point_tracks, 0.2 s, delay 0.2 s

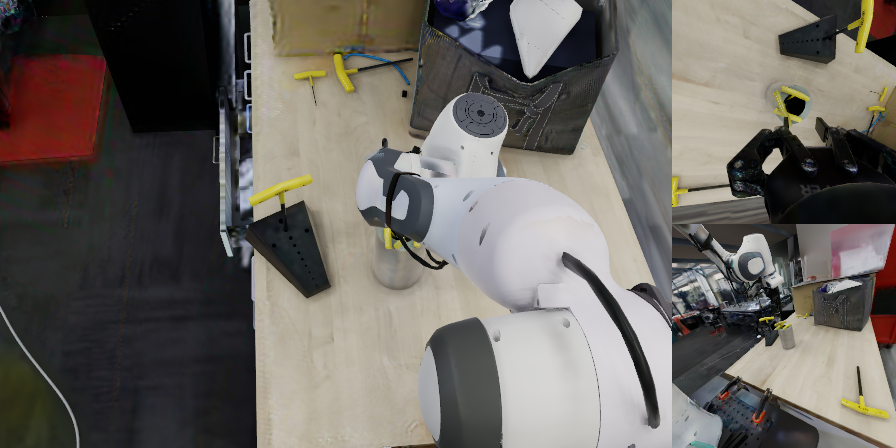R 135 -29 1138, -12 31 94, -33 -91 25, 46. Camera 1197, -1 -56 -83
0: (433.2, 181.2, 1.025)
1: (422.4, 224.8, 1.130)
2: (408.1, 189.7, 1.147)

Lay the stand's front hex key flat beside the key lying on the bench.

0: (393.3, 157.3, 1.059)
1: (385.9, 207.6, 1.156)
2: (371.9, 175.3, 1.178)
